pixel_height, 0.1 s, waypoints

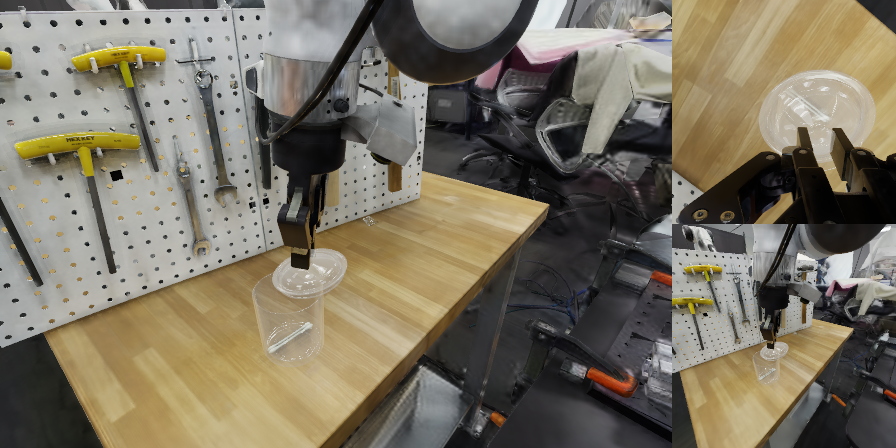R -44 245 374, -10 99 3, -17 2 -99, 20. Camera 395, -1 49 87, 100 3 0

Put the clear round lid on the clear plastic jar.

R287256147499503504480
